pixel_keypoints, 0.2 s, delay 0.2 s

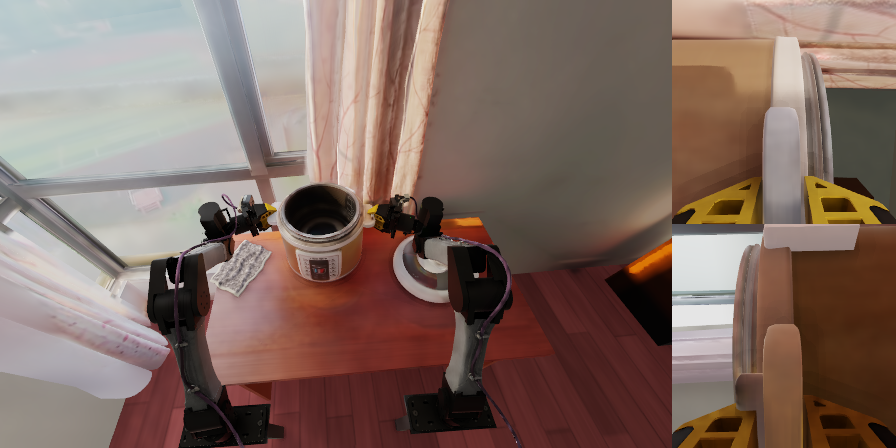R 111 -29 837, -94 -24 24, 2 66 75, 16. L -201 -36 852, 90 -35 27, -4 -67 -74, 16. Camera 835, -2 -63 -77

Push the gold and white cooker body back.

R574505492536486503535493489 L400508493437485499438492486
